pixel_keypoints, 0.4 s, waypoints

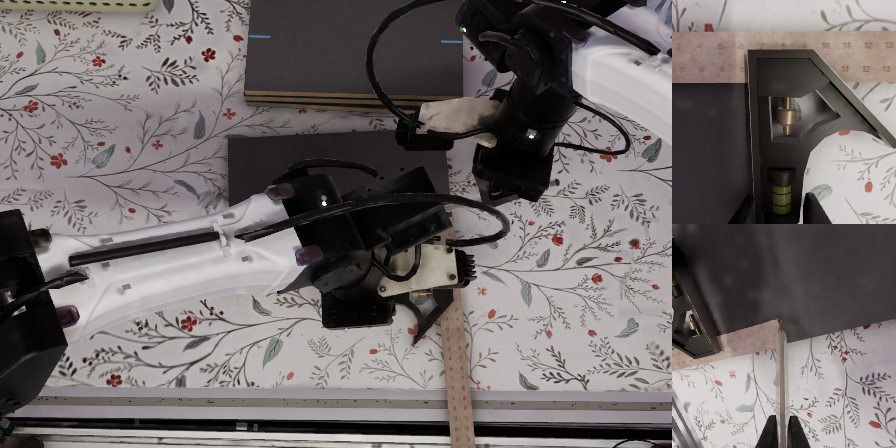R 155 -33 845, -16 52 84, 26 -80 55, 7. L 36 68 867, 22 27 94, 4 96 -28, 26. Camera 875, -1 -30 -95

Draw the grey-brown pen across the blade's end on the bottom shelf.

R693342502649464505653441500 L509558502533613506532583498
